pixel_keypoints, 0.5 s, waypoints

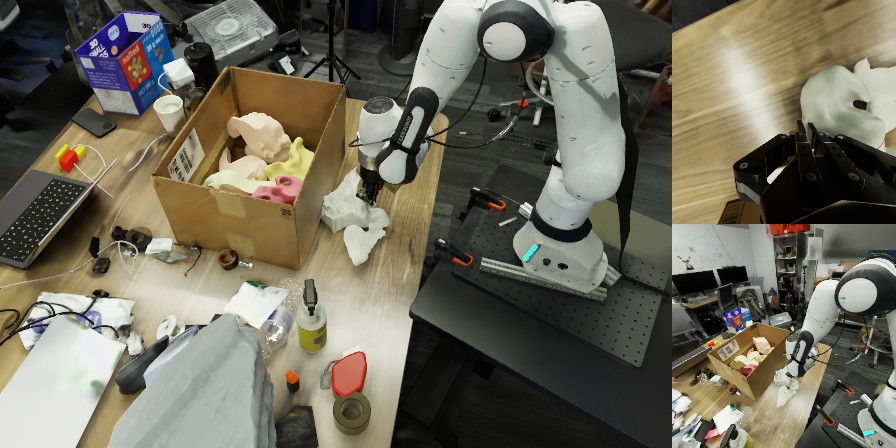R 99 -62 1460, 0 62 78, -58 64 -51, 9. Camera 1141, 0 -62 -78

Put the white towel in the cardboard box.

R545365412545413417541420419
